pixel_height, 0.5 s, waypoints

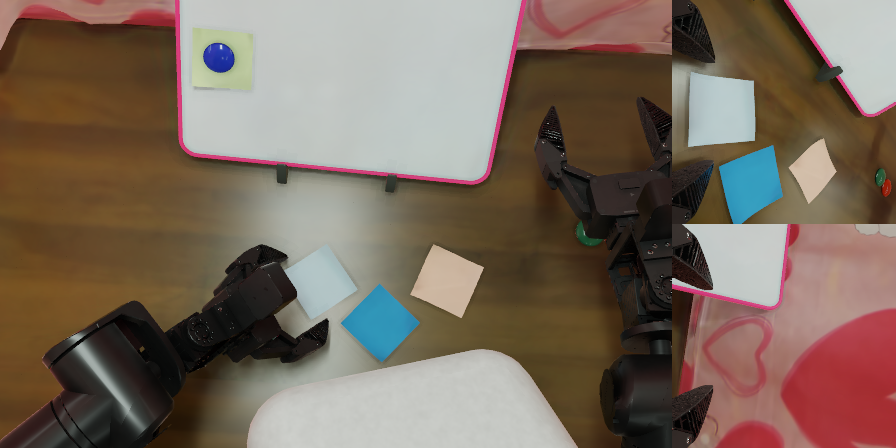R 289 899 301, -9 30 95, 100 -2 10, 92. L -35 1102 107, 56 75 36, 54 0 -84, 92. Camera 1122, 0 99 17, 100 0 0

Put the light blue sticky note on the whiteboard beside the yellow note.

L321281001500501501501
